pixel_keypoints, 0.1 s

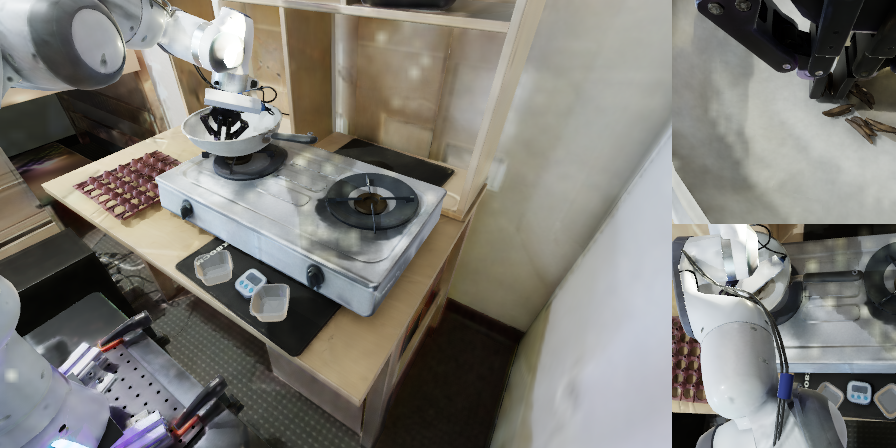R -332 -227 985, -29 79 54, 92 7 39, 13. Camera 624, -1 -76 -65

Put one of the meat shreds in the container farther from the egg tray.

R393328510384386513392388509
